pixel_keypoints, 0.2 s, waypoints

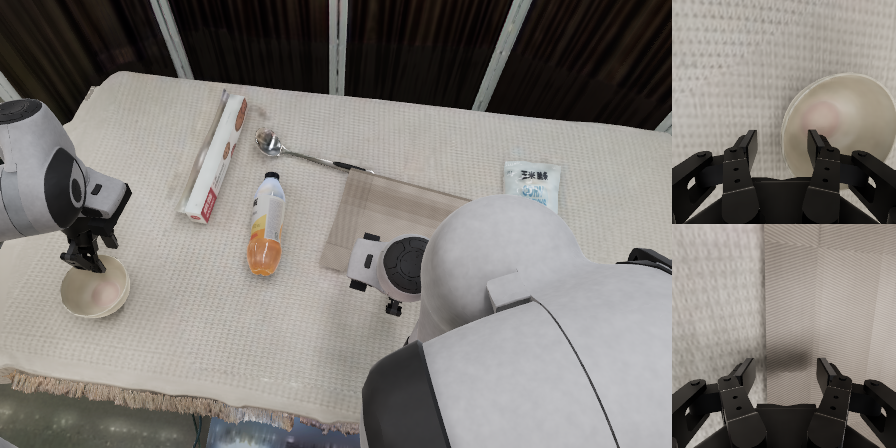R 121 101 896, 9 16 98, 28 -95 13, 56. L -424 54 879, -2 61 79, -15 78 -61, 45. Camera 870, 0 -45 -89

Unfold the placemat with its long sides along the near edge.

R566577512558609511569556510 L244483500263565502276525498
